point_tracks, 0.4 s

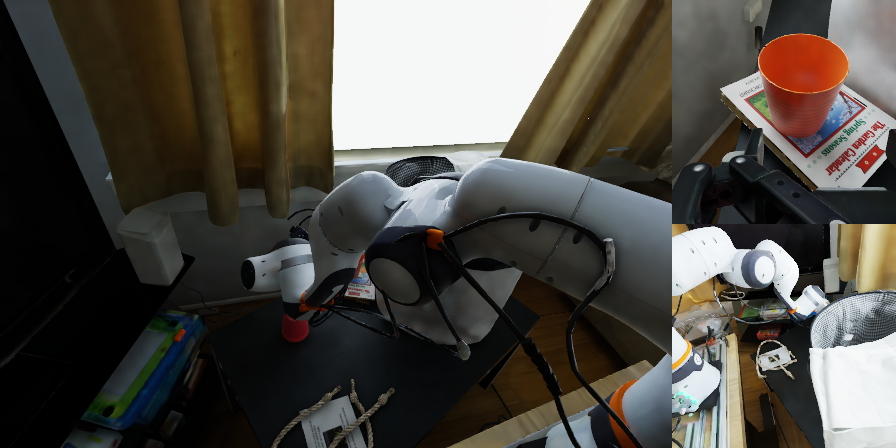R 3 143 1016, 60 8 80, 68 49 -55, 88. Camera 859, 6 -78 -62
0: (311.7, 271.3, 0.920)
1: (325.6, 260.3, 1.046)
2: (349.1, 279.9, 0.986)

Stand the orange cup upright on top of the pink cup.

0: (314.4, 270.7, 0.935)
1: (328.1, 260.5, 1.060)
2: (351.0, 279.9, 1.000)
